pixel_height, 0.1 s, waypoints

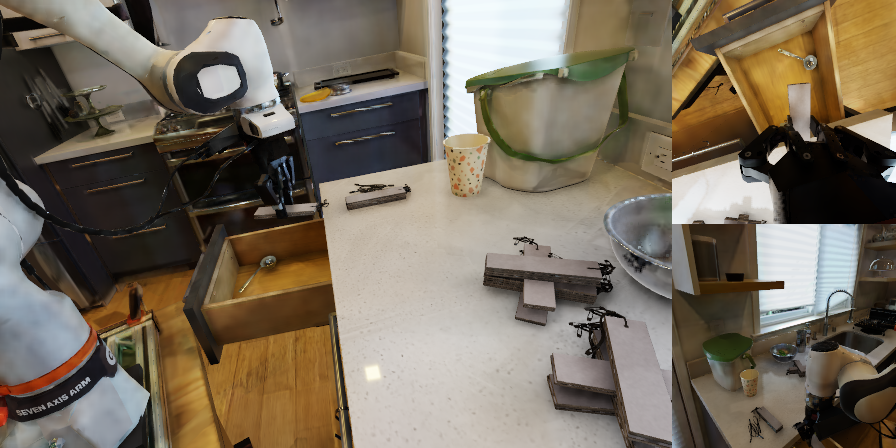R -161 324 664, 1 100 0, 25 0 97, 35. Camera 369, -8 49 87, 99 17 0

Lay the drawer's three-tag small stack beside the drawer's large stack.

R315198058500488501465
